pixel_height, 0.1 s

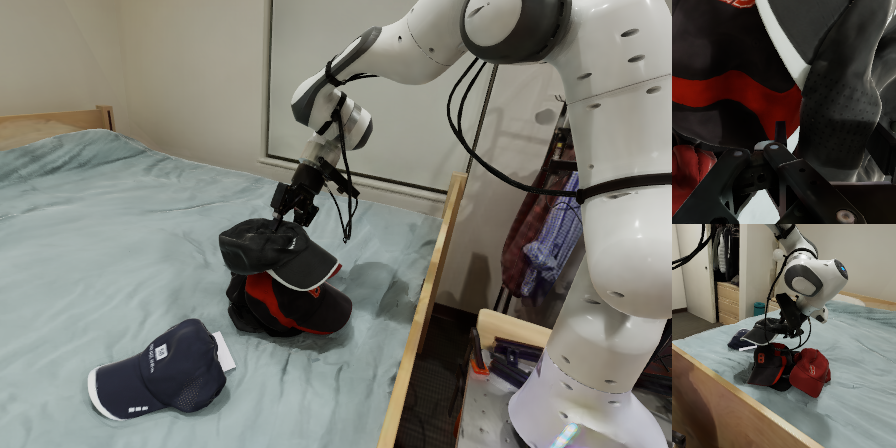R -90 368 756, -36 80 -48, -53 -60 -60, 60. Camera 565, 4 41 91, 100 -9 0

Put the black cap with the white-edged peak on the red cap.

R290203269501516497460
